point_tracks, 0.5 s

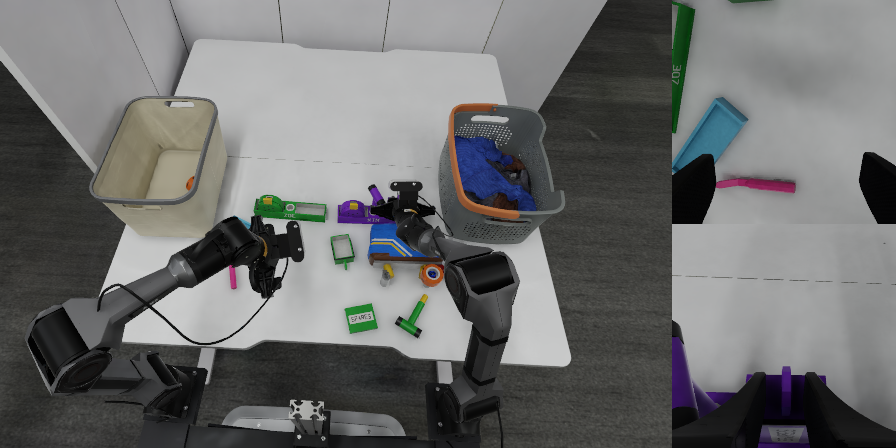R 172 -65 1060, -1 -40 92, 100 1 2, 23. L -138 80 835, 10 23 97, 18 95 -25, 82. Camera 973, 2 -51 -86
0: (406.2, 216.8, 0.950)
1: (390.6, 200.2, 1.060)
2: (406.2, 200.4, 1.061)
10: (255.0, 252.3, 0.719)
11: (275.3, 284.6, 0.822)
12: (268.9, 238.4, 0.847)

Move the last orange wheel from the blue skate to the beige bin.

0: (418.4, 226.0, 0.890)
1: (399.2, 209.3, 1.001)
2: (415.6, 209.5, 1.003)
10: (255.1, 252.2, 0.719)
11: (275.4, 284.5, 0.822)
12: (268.9, 238.2, 0.847)
